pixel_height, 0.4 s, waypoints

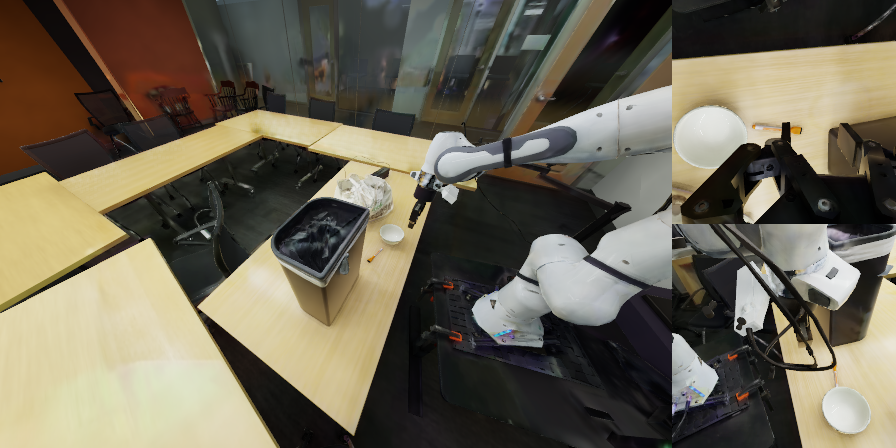R 308 558 548, -15 96 -24, -54 -28 -79, 44. Camera 828, -1 71 70, 100 2 0

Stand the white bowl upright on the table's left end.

R409209204500511501501
